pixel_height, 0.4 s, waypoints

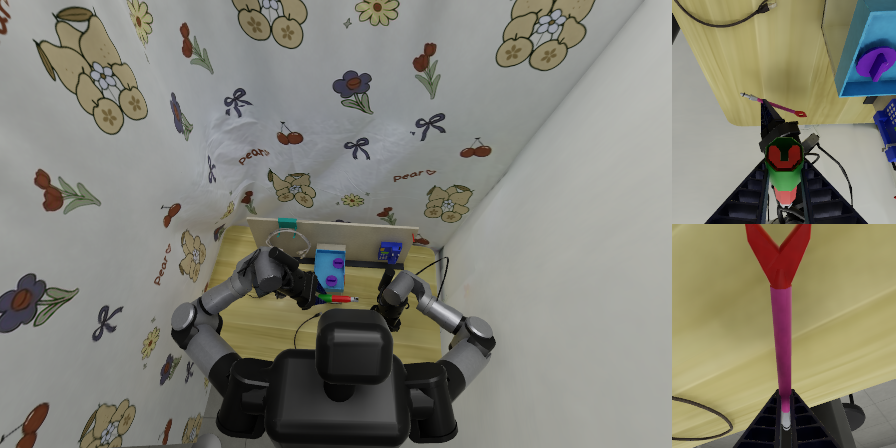R 193 1335 330, -13 96 -24, 81 -3 -58, 9. L -16 1124 392, 54 84 -3, 8 -2 100, 26. Camera 1413, 2 85 52, 100 -2 0

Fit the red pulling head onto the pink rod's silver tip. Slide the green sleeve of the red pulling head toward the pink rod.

R364339083507532497491 L308296293525518486474
